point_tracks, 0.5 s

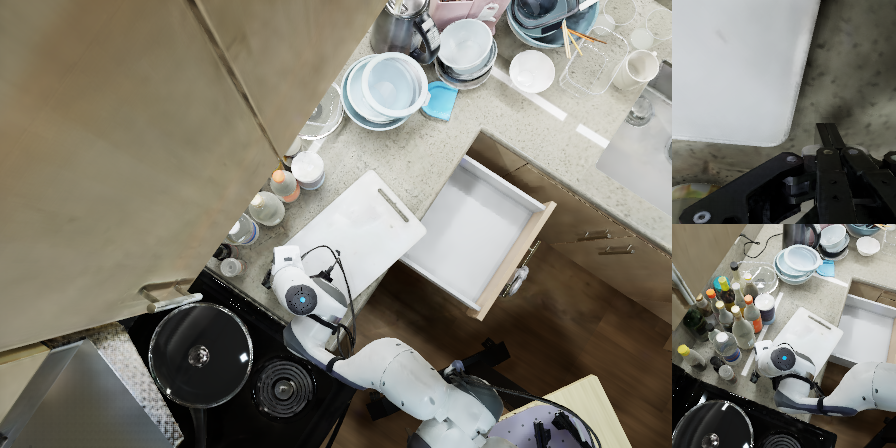R -172 110 1411, -28 -17 94, -65 75 -6, 0. Camera 1436, 0 -8 -100
0: (283.2, 273.8, 1.298)
1: (278.1, 259.9, 1.412)
2: (273.3, 265.4, 1.410)

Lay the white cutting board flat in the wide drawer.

0: (283.3, 273.6, 1.307)
1: (277.9, 259.7, 1.421)
2: (273.2, 265.2, 1.419)
